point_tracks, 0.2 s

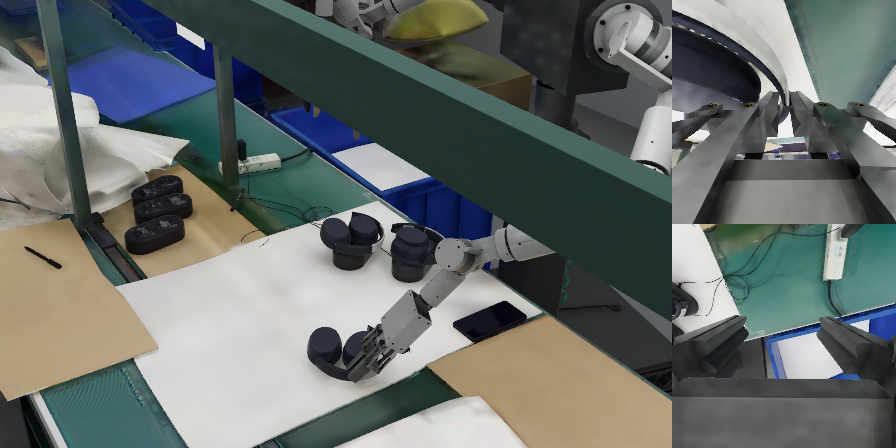R -44 -381 2410, -5 88 48, -30 -47 83, 74. L 40 304 1731, -64 69 34, 8 50 -86, 12. Camera 1188, 0 -86 -50
0: (322.3, 51.1, 2.352)
1: (325.2, 97.4, 2.371)
2: (316.1, 86.2, 2.449)
10: (393.6, 333.1, 1.690)
11: (356.2, 375.7, 1.717)
12: (354.6, 365.8, 1.744)

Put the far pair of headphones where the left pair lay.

0: (322.8, 51.8, 2.353)
1: (325.8, 98.1, 2.371)
2: (316.5, 86.9, 2.450)
10: (393.8, 333.2, 1.690)
11: (356.1, 373.9, 1.722)
12: (355.1, 367.7, 1.739)
